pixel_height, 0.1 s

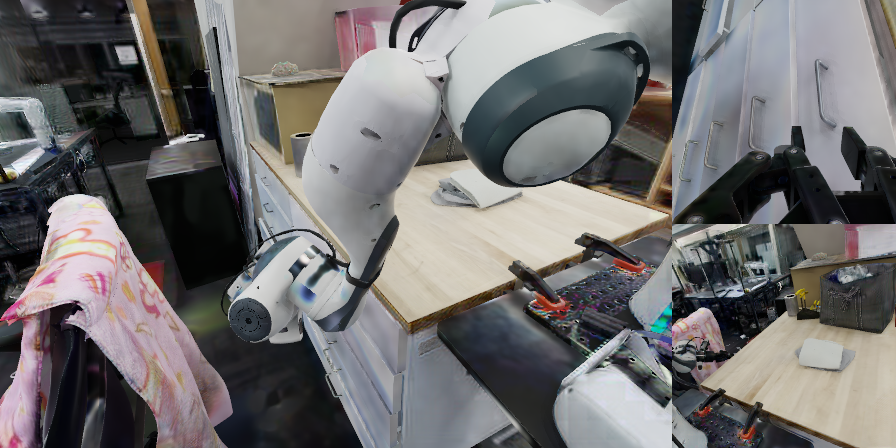R -116 513 654, 10 48 87, 68 -67 29, 34. Camera 629, -3 48 88, 100 7 0

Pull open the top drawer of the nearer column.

R310278115499500493499
